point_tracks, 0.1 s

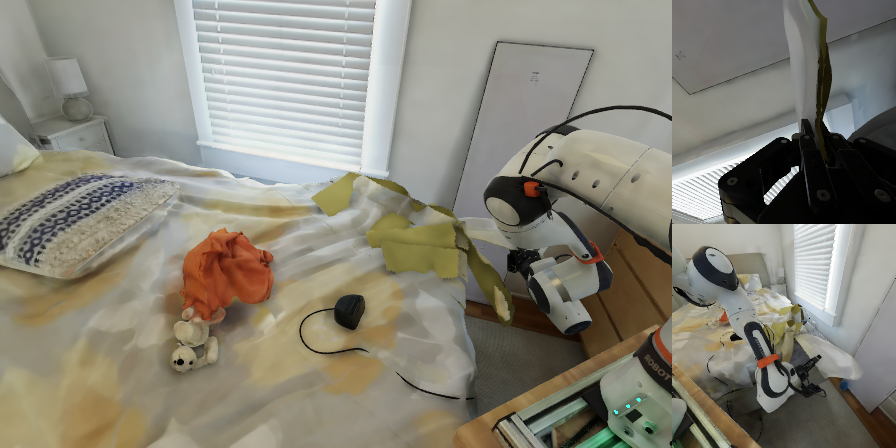R 585 61 1164, -7 -59 81, -42 75 51, 10. Camera 712, 4 -83 -56
0: (531.8, 267.2, 1.067)
1: (515.9, 239.0, 1.156)
2: (509.7, 245.6, 1.171)

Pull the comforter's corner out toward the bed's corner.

0: (531.6, 266.7, 1.068)
1: (514.7, 239.5, 1.159)
2: (510.6, 243.9, 1.169)
